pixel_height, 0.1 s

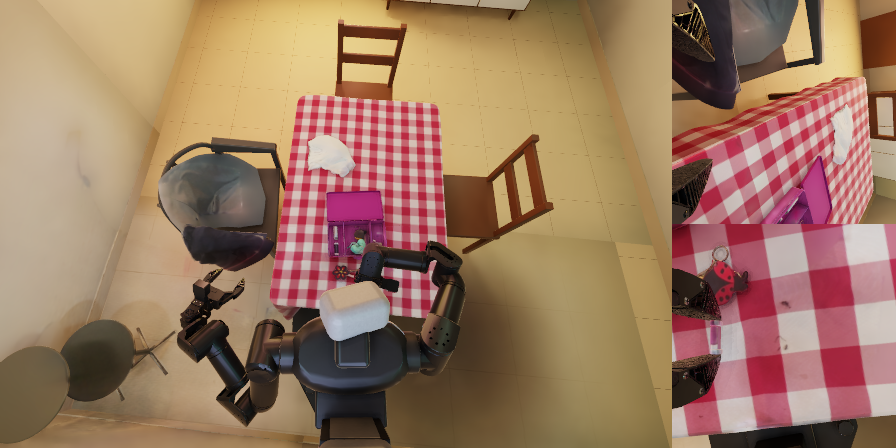R 133 1331 164, 0 100 -1, -24 -1 -97, 33. L -398 1164 196, 31 57 76, 93 -1 -37, 92. Camera 1368, 1 94 33, 100 -1 0

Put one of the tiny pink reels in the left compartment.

R362282078500500500482
